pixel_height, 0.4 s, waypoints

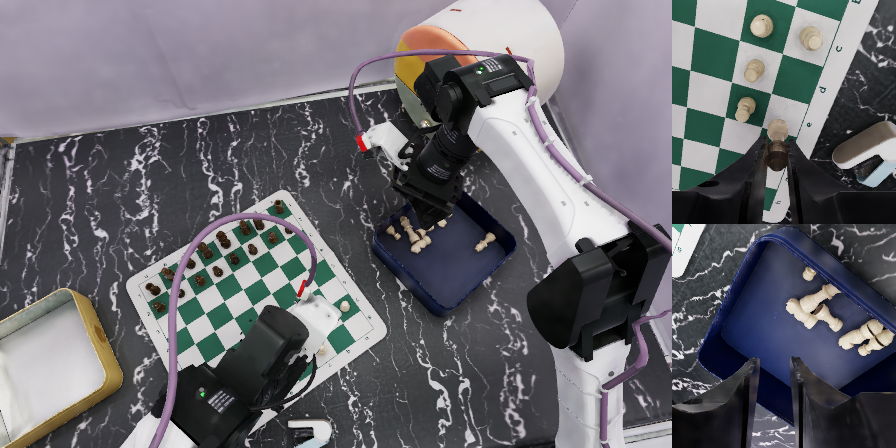R 140 631 290, -35 92 -18, 27 29 92, 24. L -80 682 63, 25 90 36, 78 3 -62, 15. Camera 754, 0 92 40, 100 0 0

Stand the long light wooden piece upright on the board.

R430207106526429508501 L282372067498502499485
